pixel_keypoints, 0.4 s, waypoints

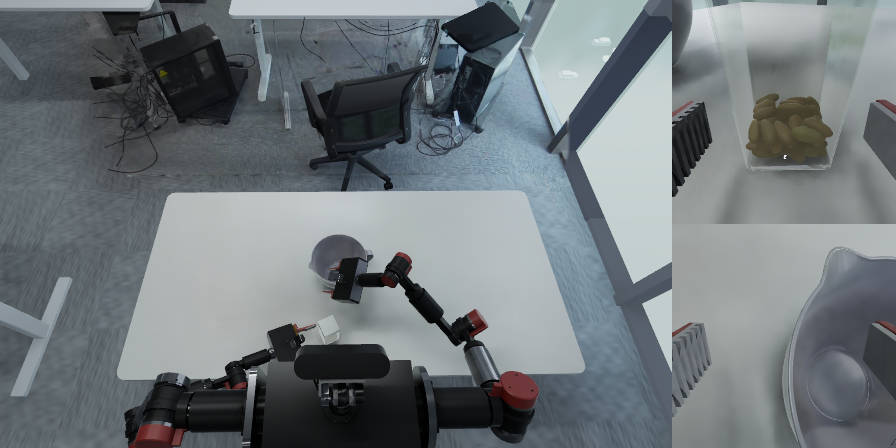R -22 197 1289, -60 13 79, 24 -91 33, 70. L -68 395 1305, 88 -21 42, 41 77 -49, 70. Camera 1369, 1 -53 -85

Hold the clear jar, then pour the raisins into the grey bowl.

R515584502492601503497569501 L453684508490684506480649506
